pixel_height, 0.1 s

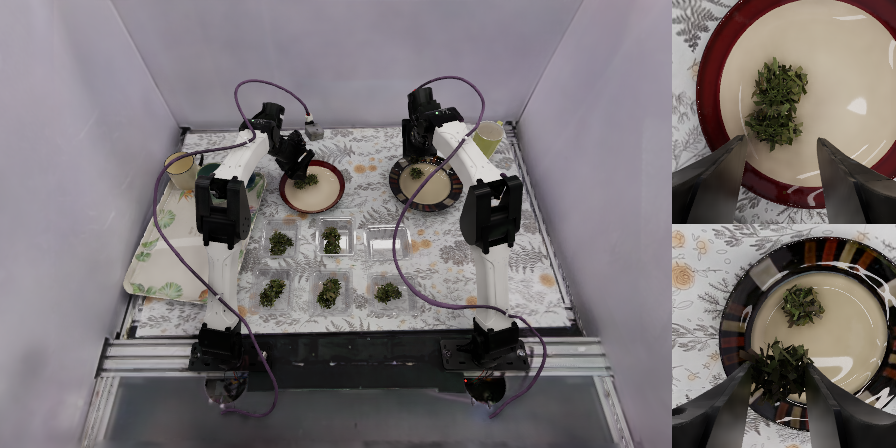R 207 813 712, 1 83 56, 100 -1 0, 35. L -127 863 702, 52 80 28, 50 -2 -86, 48. Camera 944, -2 86 51, 100 2 0

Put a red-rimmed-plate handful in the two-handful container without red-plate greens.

R412159129499496500496 L300172071501500500499
